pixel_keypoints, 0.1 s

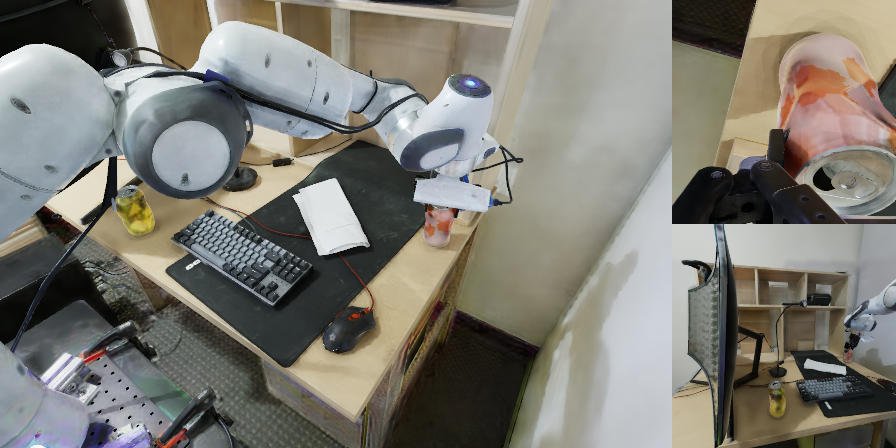R 248 -32 867, 11 55 83, -95 -19 25, 65. Camera 632, -1 -77 -64

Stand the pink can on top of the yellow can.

R611414476620472479586463478
